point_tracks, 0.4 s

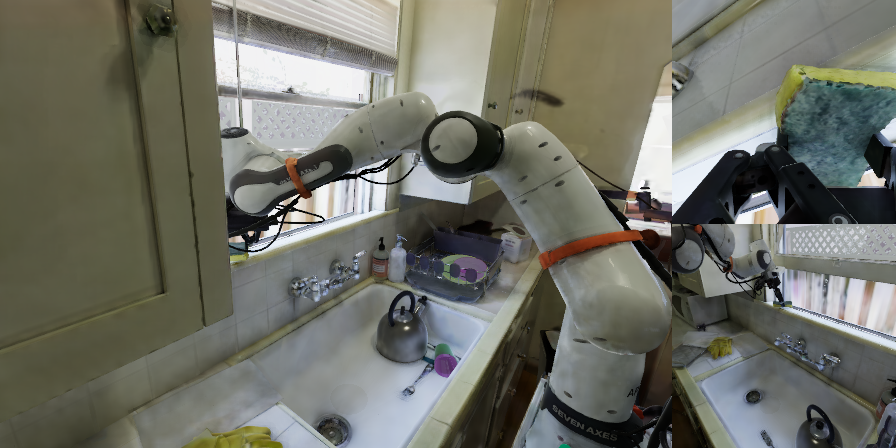R -277 75 897, -16 79 59, -95 3 -31, 57. Camera 626, 3 -96 -29
0: (234.3, 216.0, 0.826)
1: (249.7, 250.3, 0.909)
2: (220.4, 251.9, 0.885)

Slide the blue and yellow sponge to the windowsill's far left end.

0: (234.2, 216.7, 0.825)
1: (242.1, 251.1, 0.902)
2: (228.0, 251.8, 0.891)
